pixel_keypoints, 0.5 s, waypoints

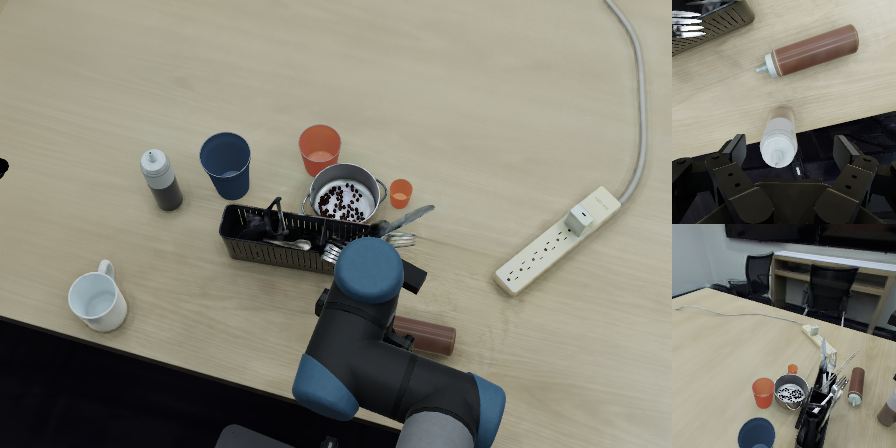R 38 164 1191, 0 40 92, 86 47 -21, 78. Camera 1360, 0 -40 -92

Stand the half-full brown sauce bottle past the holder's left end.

R511656499481663500541723497
